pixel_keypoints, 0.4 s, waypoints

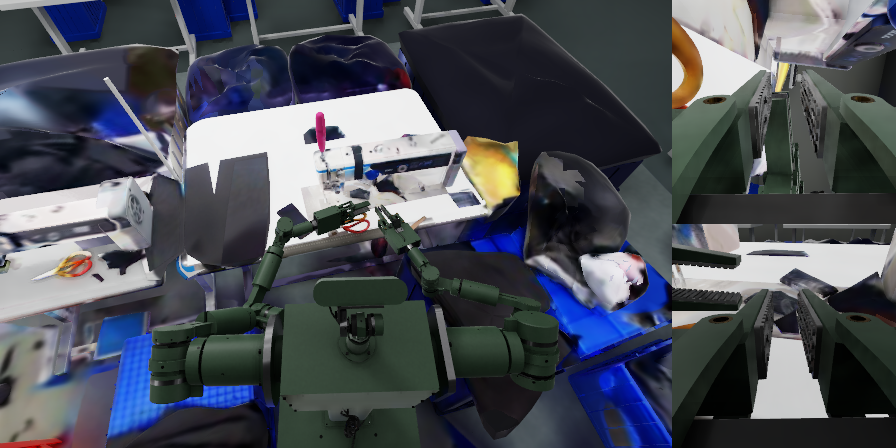R 172 -55 1381, -40 -64 65, 91 -34 22, 16. L 115 -67 1378, 89 -32 33, 4 -67 -75, 20. Camera 1182, -1 -55 -83

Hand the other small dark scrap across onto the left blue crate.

R560506489542477491547474489 L502489500530468497529482503
